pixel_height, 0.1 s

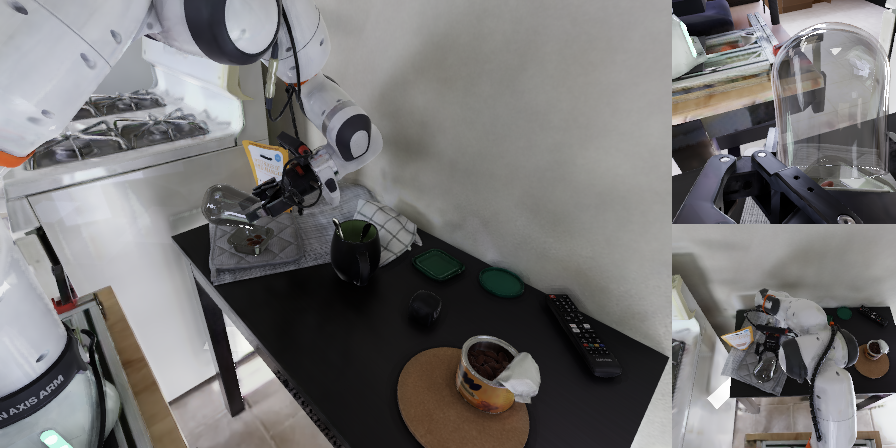R -197 397 672, -83 34 -43, -41 15 90, 78. Camera 507, 0 54 84, 100 0 0

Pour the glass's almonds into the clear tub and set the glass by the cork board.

R251198159494514449461
